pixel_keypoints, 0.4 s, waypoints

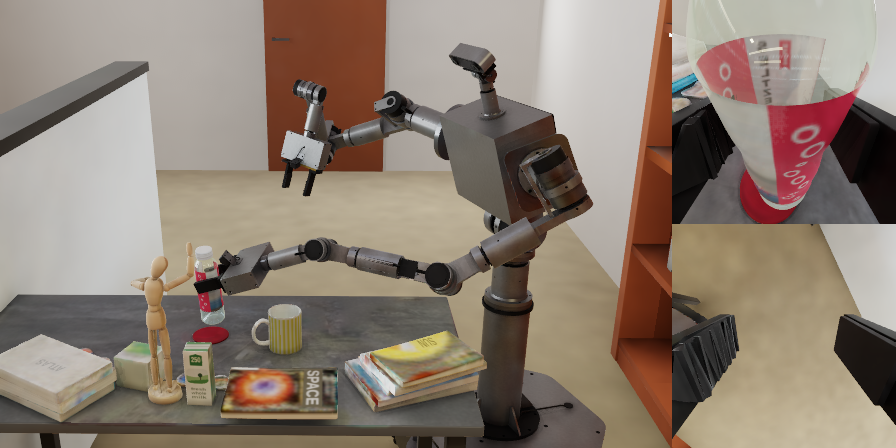R -121 -112 2325, -25 94 23, -81 -33 48, 72. L -310 134 1802, -89 26 37, 22 -45 86, 54. Camera 894, 0 -94 -34

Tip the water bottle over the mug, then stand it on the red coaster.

R471391500474453500450439500 L414571503375580499364595503
